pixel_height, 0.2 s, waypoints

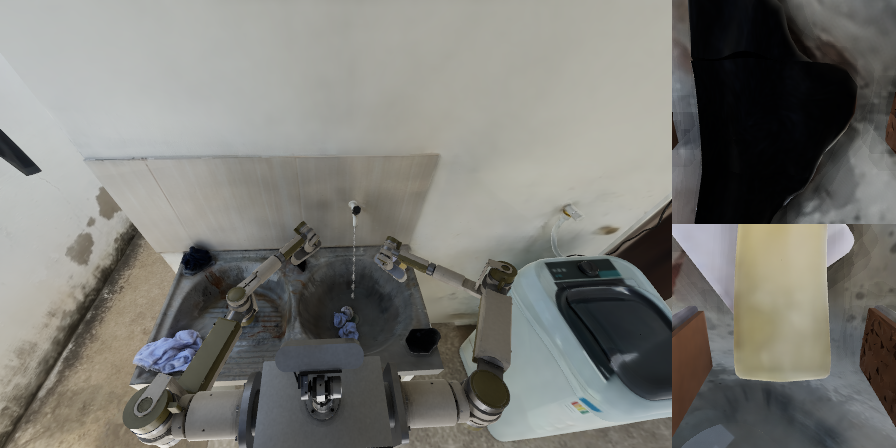R 298 1121 710, 35 87 34, 70 0 -71, 60. L -165 1137 802, -29 90 32, 73 0 68, 84. Camera 1163, 1 74 68, 100 -1 0

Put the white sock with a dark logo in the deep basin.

R395273038500500500495 L301259022500500500495
